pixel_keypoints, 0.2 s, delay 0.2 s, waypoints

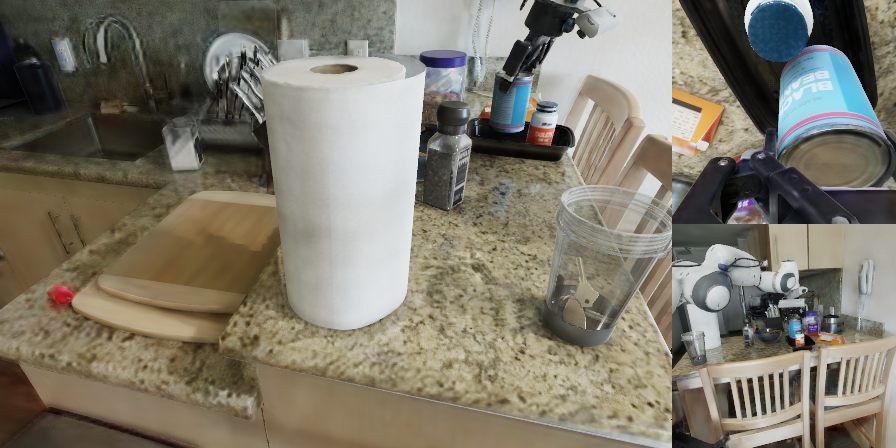R 368 -288 877, -20 70 69, -69 40 -60, 75. Camera 369, -3 -85 -53

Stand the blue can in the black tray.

R699242541674317524664325554
